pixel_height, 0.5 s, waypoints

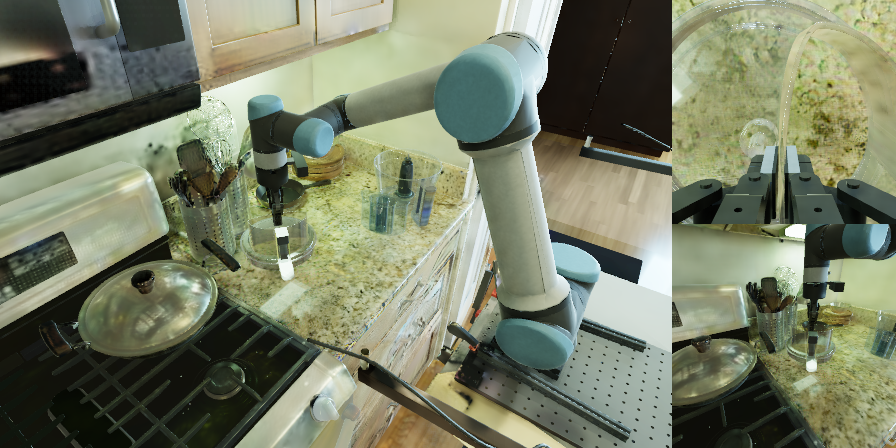R -149 615 879, 1 100 -1, 25 -1 -97, 4. Camera 755, 0 59 81, 100 0 0

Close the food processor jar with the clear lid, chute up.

R306207171501504500496
